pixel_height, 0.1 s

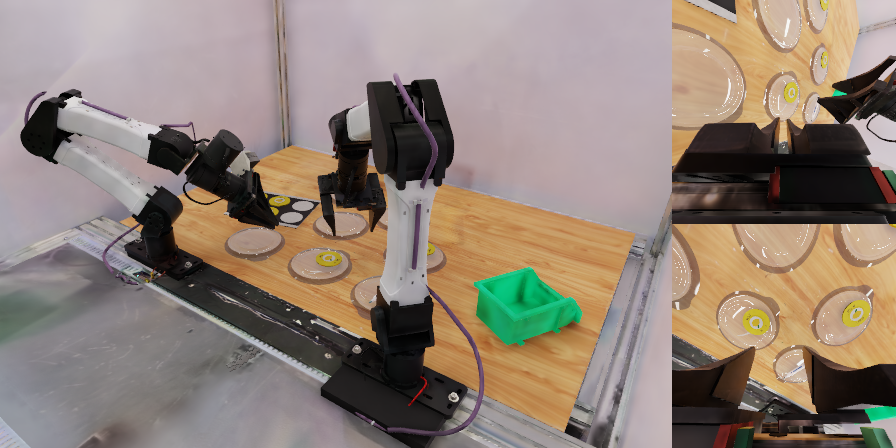R 34 517 924, -2 91 41, 99 -4 13, 78. L -142 516 946, 73 61 31, 68 -70 -21, 13. Camera 621, 0 49 87, 100 0 0

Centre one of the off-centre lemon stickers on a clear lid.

R340230089494495502499 L275228092490497499489
